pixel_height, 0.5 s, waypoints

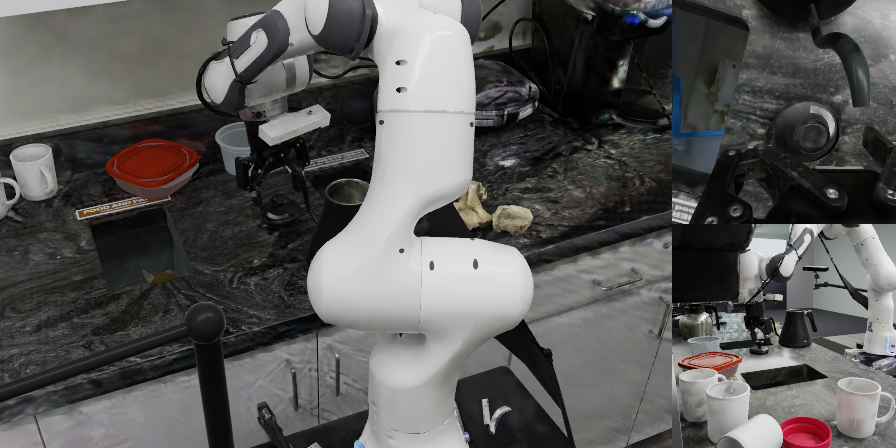R -110 817 1240, 12 98 -17, -77 -2 -64, 88. Camera 864, 0 58 82, 100 0 0

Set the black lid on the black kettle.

R280201039501499499499
